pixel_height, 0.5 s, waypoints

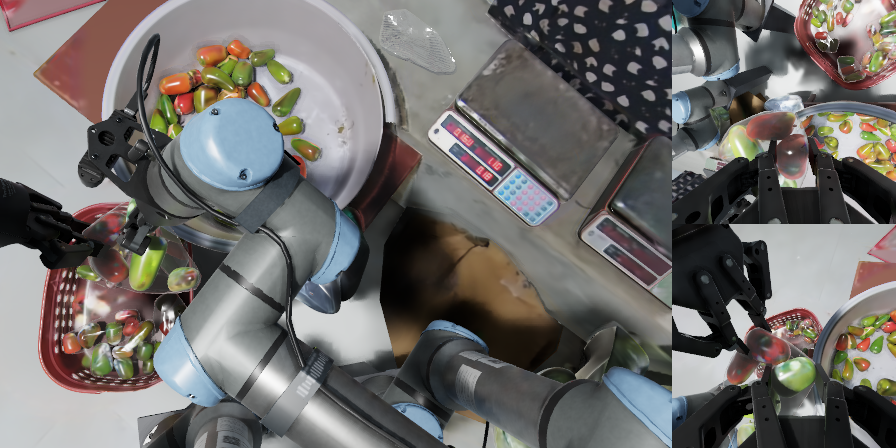R -206 638 126, -52 85 -3, 33 23 92, 48. L -267 645 91, 43 90 -9, -64 37 67, 35. Camera 1290, 9 98 18, 100 -9 0

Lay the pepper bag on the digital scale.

R140214651500500500460 L091240646500500500519
